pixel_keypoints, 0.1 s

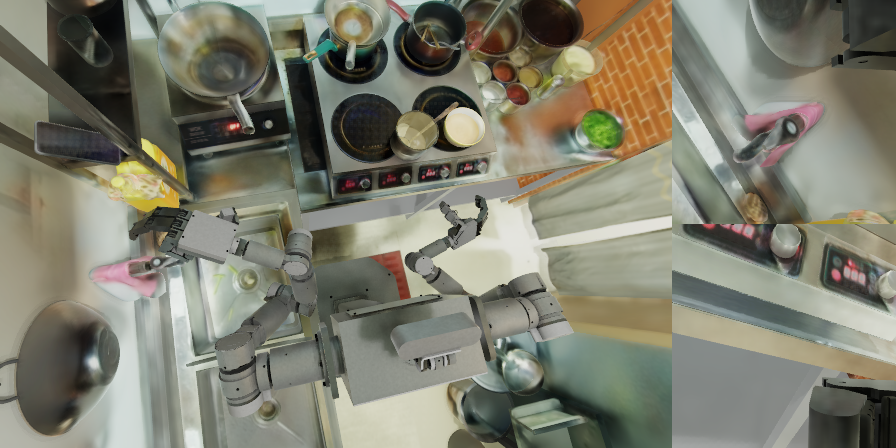R 473 -66 1201, -25 -82 52, -92 2 -40, 124, tips -60 -29 152, -103 -169 146, -79 -190 142, -6 -90 64. L -378 39 765, -53 28 80, -83 2 -55, 128, tips -61 47 147, -93 190 127, -72 216 121, -11 105 32. Camera 1399, 10 -21 -97

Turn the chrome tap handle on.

R634513500m500500500 L356517493315540498384529498t499500500i500500500r500500500
